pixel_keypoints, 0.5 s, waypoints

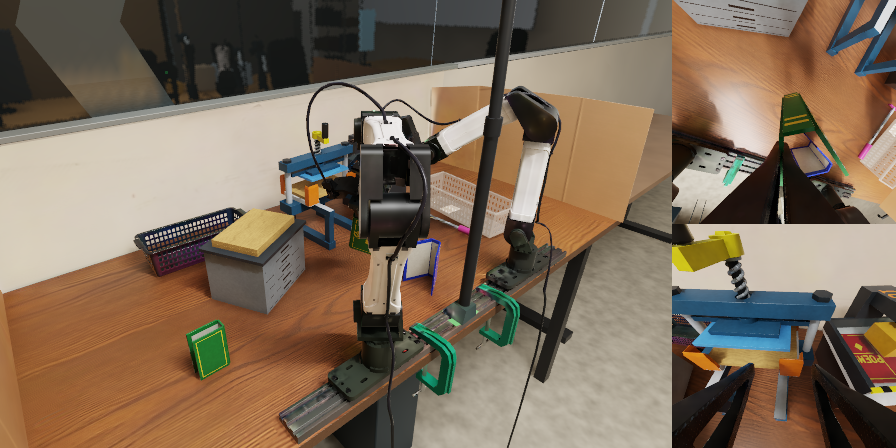R 65 -172 1222, -68 3 73, 68 -33 65, 58. L 68 -1 935, -8 72 69, 35 -63 69, 3. Camera 646, -1 -88 -47

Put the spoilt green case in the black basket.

R539421548503436550521426546 L523416459516465478513472487
